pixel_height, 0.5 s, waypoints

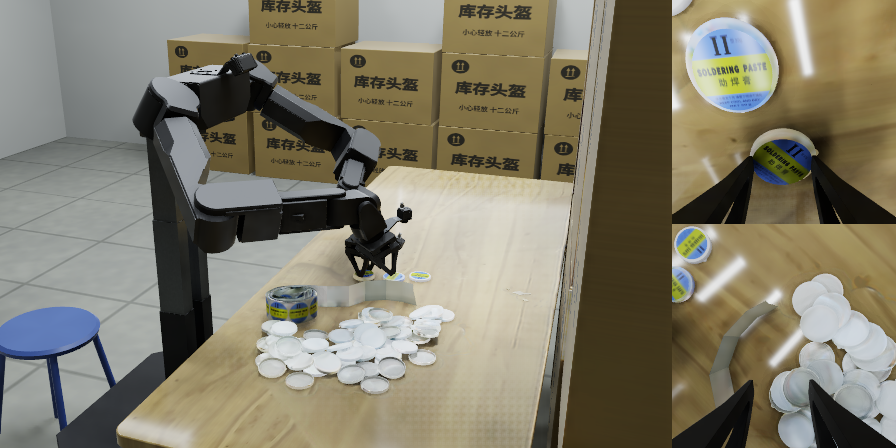R 112 672 1560, 37 91 20, 46 0 -89, 43. L 73 770 1772, 1 100 0, -50 1 -87, 45. Camera 792, 0 34 94, 100 0 0

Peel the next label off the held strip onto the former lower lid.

R386267120500500500501 L364271018500500501490
